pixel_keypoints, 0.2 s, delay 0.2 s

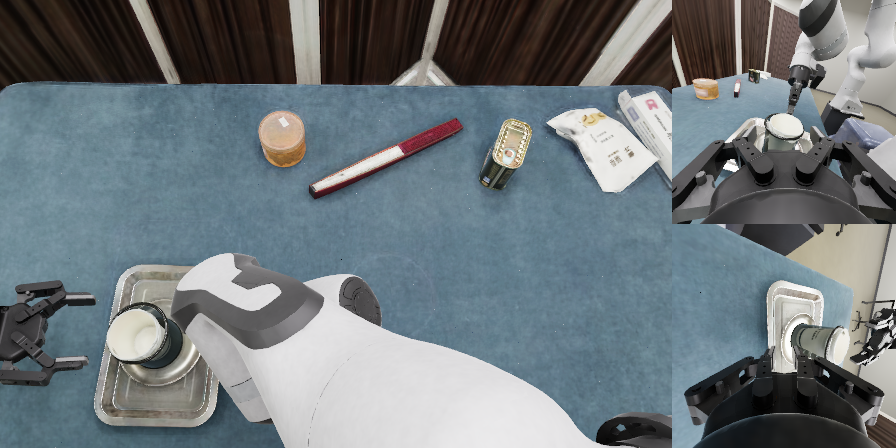R -180 180 761, -63 28 72, -77 -25 -58, 27. L -357 151 711, 96 2 29, 15 82 -55, 85. Camera 848, 1 -37 -93

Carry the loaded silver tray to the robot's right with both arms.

R420677483399692489373689496 L150657483249666540245625517
